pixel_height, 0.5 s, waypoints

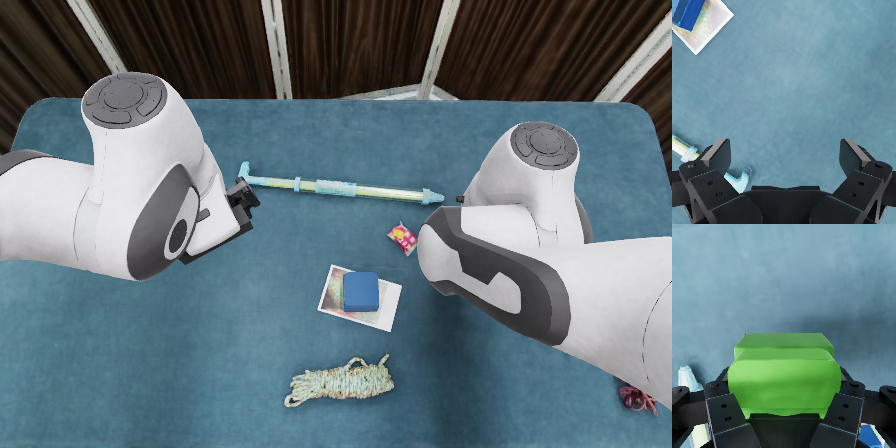R 226 746 248, 1 100 -1, -19 0 -98, 60. L -172 652 236, 1 100 0, -86 0 -51, 85. Camera 854, 1 93 36, 100 -1 0

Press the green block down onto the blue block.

R374278117500478501460 L218232202500500500501
